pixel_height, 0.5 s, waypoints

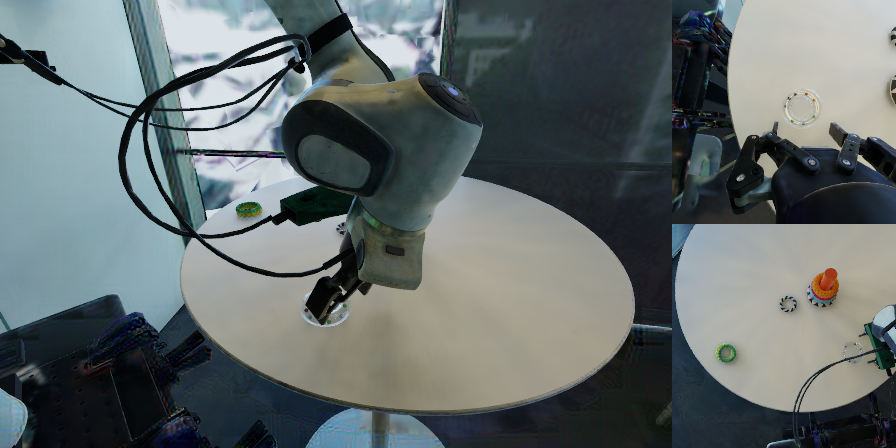R 0 359 425, -29 91 29, 71 0 71, 88. Camera 394, -1 46 89, 100 2 0

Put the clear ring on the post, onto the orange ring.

R337316007500500500500
